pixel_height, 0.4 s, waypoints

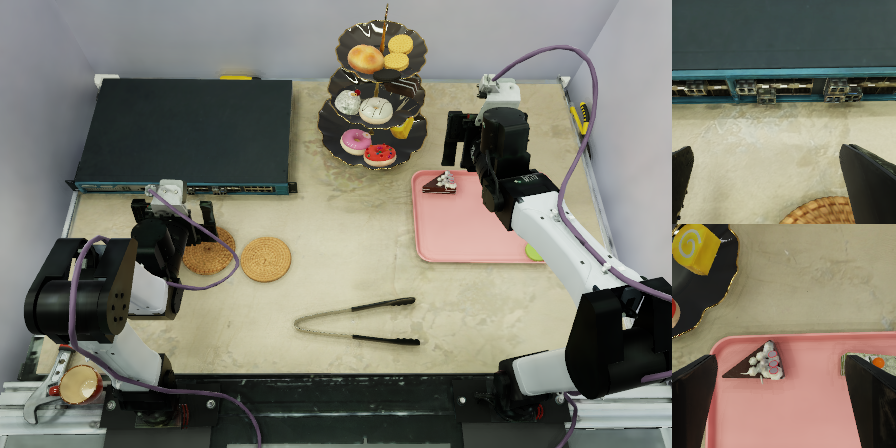R 264 763 576, 5 46 89, 100 -4 -4, 78. L -291 900 512, 0 23 97, 100 3 -1, 88. Camera 954, 1 88 47, 100 -1 0

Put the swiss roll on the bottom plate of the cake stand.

R517175095512508503499 L185209053500500500500
